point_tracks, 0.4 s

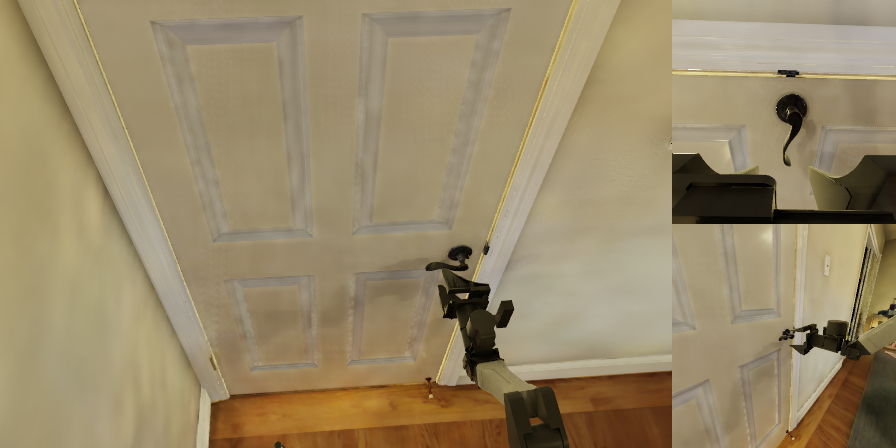R 272 145 1451, -7 -78 63, 2 63 78, 74. Camera 1370, 0 -61 -79
0: (452.4, 322.6, 1.375)
1: (445.2, 270.6, 1.414)
2: (440.5, 290.8, 1.487)

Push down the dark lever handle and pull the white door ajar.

0: (450.1, 325.2, 1.387)
1: (443.3, 273.7, 1.428)
2: (438.4, 294.1, 1.500)
